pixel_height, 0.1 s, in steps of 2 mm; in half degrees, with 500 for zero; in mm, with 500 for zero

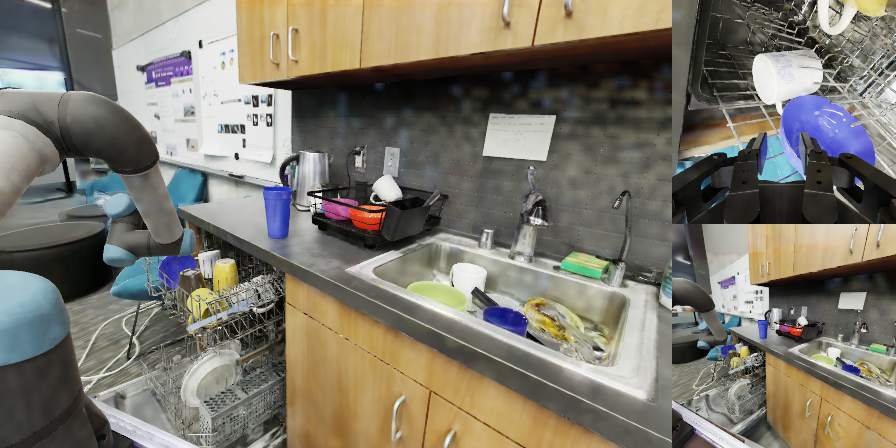R -556 418 1085, 12 68 72, -4 73 -68, 30. Camera 1021, 1 28 96, 100 -4 0

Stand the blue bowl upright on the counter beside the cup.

R177247298500500500501
